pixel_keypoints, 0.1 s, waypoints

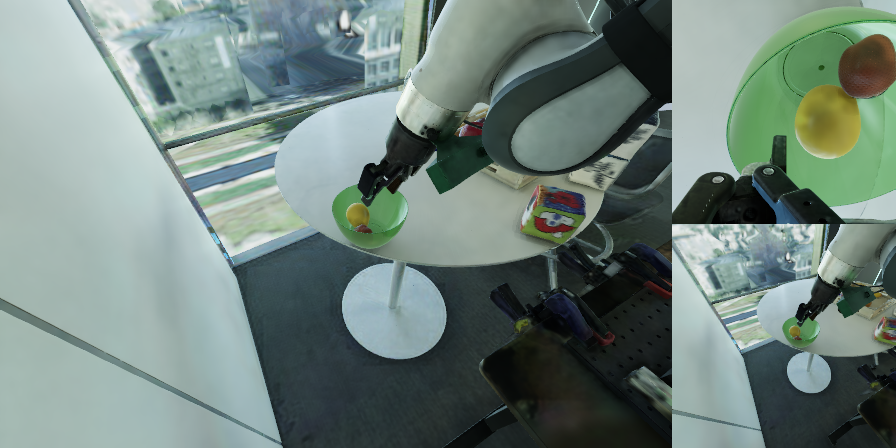R 83 -56 510, -24 52 82, -78 40 -48, 66. Camera 448, -8 -70 -71

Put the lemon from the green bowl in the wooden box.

R564387517550445511522467516
